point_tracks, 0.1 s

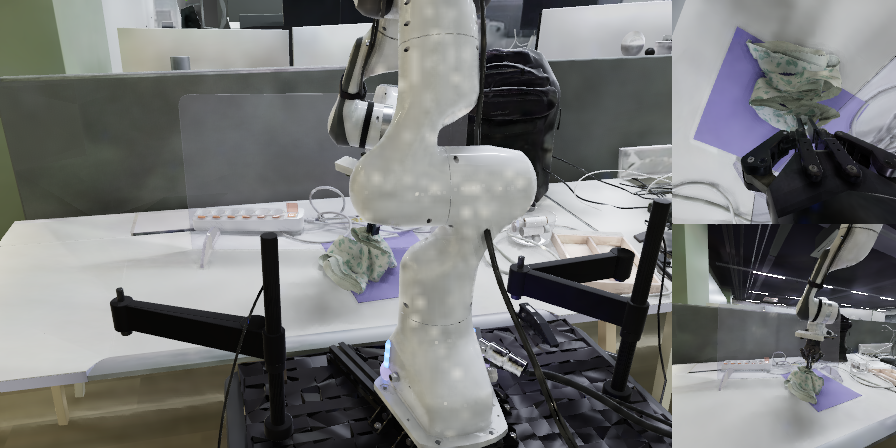R 90 12 1438, -11 92 37, -68 -34 65, 13. Camera 683, 0 -91 -40
0: (380.0, 182.1, 1.394)
1: (378.1, 231.3, 1.427)
2: (368.2, 226.6, 1.449)

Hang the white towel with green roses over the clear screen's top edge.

0: (379.2, 173.6, 1.366)
1: (378.8, 222.6, 1.408)
2: (372.7, 219.9, 1.421)
